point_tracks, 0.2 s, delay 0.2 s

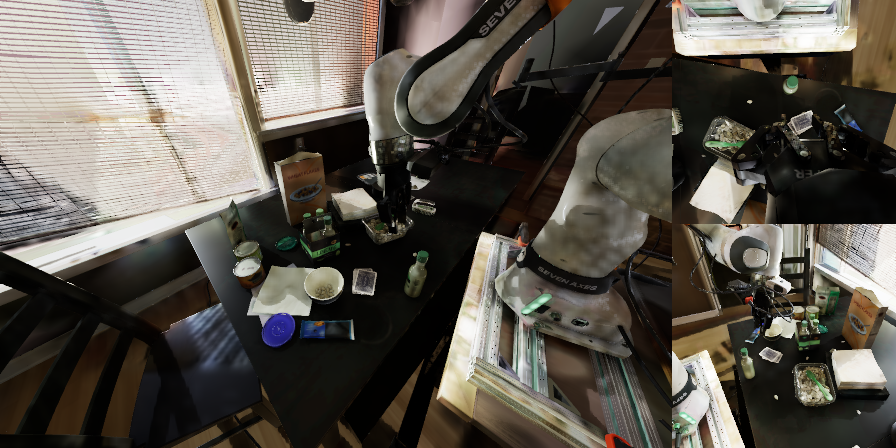R 160 2 510, 22 85 47, -62 49 -61, 51. Camera 541, -4 -80 -59
0: (394.1, 180.3, 0.454)
1: (403.2, 218.1, 0.532)
2: (391.6, 231.7, 0.489)

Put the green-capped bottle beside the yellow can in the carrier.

0: (419.8, 187.0, 0.424)
1: (427.0, 225.3, 0.502)
2: (420.7, 241.3, 0.455)
